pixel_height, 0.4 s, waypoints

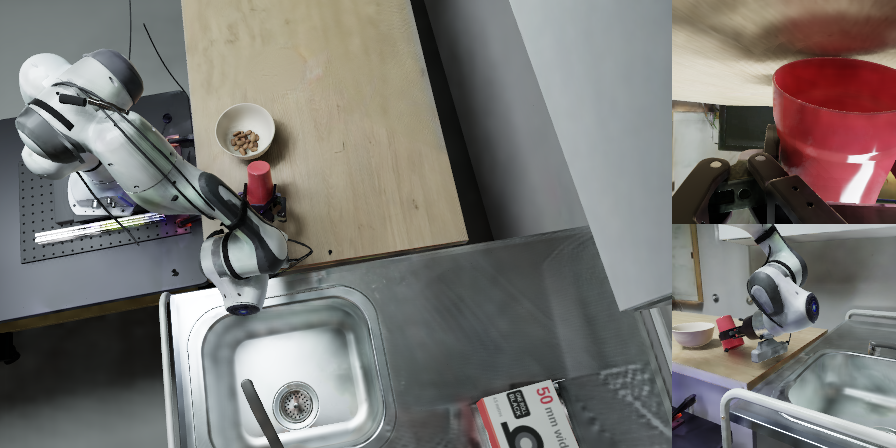R -185 1286 512, 2 35 94, -100 -1 2, 67. Camera 1342, 0 95 31, 100 0 0

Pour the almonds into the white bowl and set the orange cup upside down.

R262195037495501500460
